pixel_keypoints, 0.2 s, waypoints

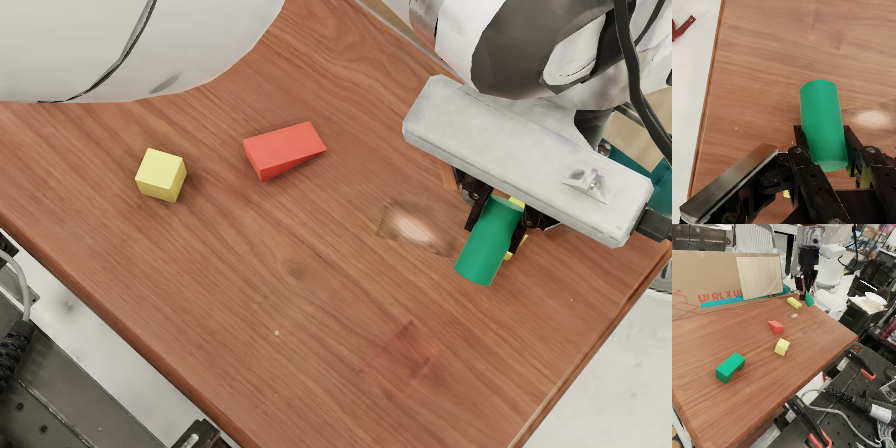R 119 0 731, -12 58 81, -86 -46 20, 30. Camera 744, 0 -35 -94

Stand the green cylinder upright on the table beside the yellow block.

R660394460643517489619497480
